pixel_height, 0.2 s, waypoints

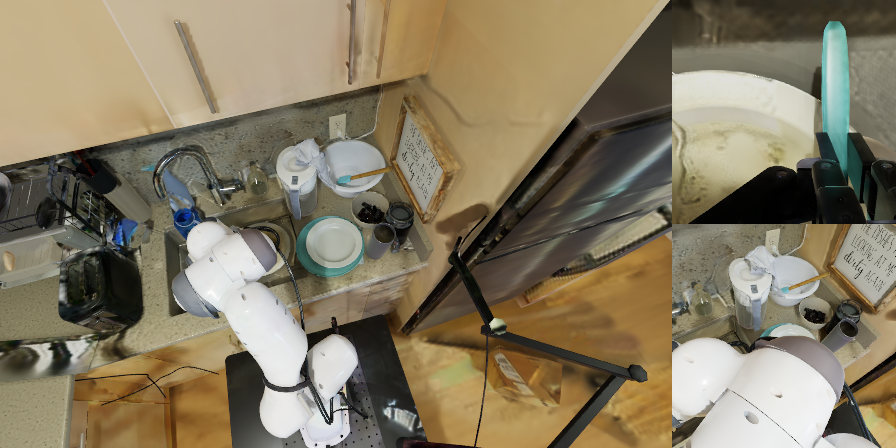R -388 1219 510, 7 100 -1, -97 7 -25, 13. Camera 1309, 0 86 51, 100 0 0

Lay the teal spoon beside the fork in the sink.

R226274101503513501487
